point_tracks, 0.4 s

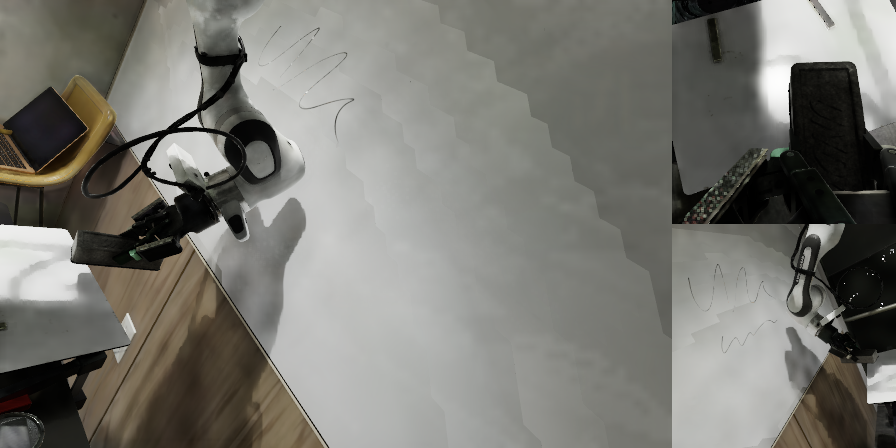R -364 42 554, -84 49 -22, -49 -56 67, 44. Camera 499, 54 -81 -25
0: (187.9, 214.8, 0.581)
1: (122.1, 261.0, 0.533)
2: (120.0, 237.9, 0.576)

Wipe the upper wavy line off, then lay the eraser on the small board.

0: (229.4, 128.8, 0.550)
1: (186.2, 185.3, 0.555)
2: (182.8, 178.3, 0.570)
